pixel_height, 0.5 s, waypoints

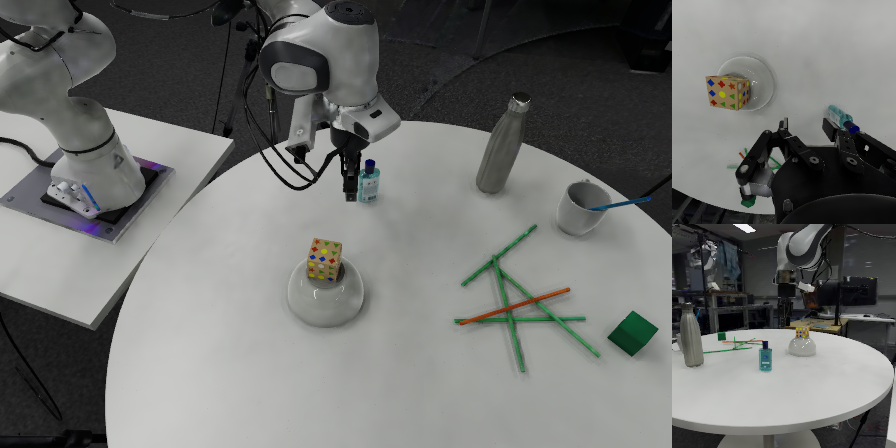R 29 639 638, 2 100 -1, 5 1 100, 62. Camera 800, 0 76 65, 100 0 0

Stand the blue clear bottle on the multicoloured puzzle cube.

R370155142501484503499
